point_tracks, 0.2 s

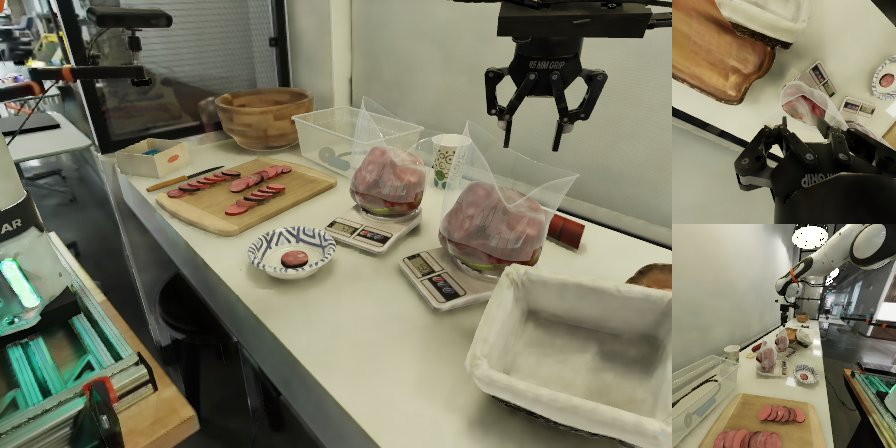R 267 -112 592, 4 88 48, -93 -14 34, 58. Camera 416, -3 -88 -47
0: (547.6, 48.3, 0.534)
1: (562.7, 144.5, 0.578)
2: (500.6, 140.2, 0.605)

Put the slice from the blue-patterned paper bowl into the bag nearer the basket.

0: (503.1, 24.8, 0.521)
1: (520.5, 125.9, 0.564)
2: (459.3, 121.7, 0.590)
